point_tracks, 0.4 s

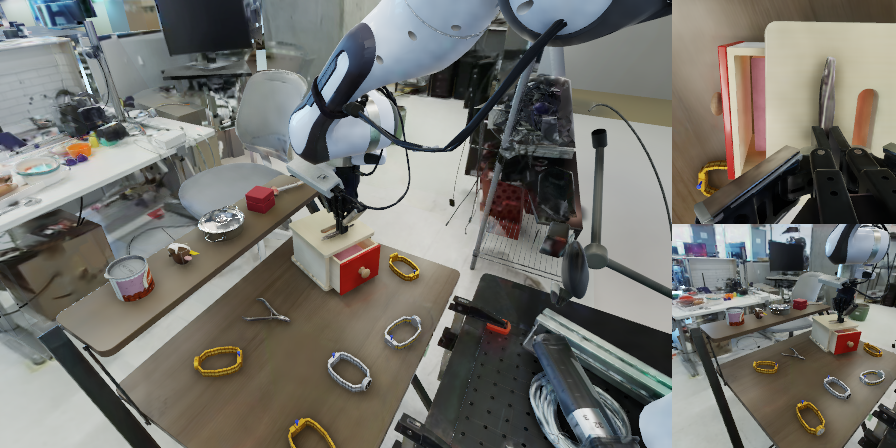R 13 8 854, 0 83 56, -65 -42 63, 9. Camera 611, 0 -83 -56
0: (342.3, 180.4, 0.787)
1: (346.0, 230.1, 0.845)
2: (337.7, 224.7, 0.863)

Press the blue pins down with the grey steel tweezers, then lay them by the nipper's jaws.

0: (364.7, 167.0, 0.762)
1: (367.3, 218.0, 0.823)
2: (359.1, 215.5, 0.832)
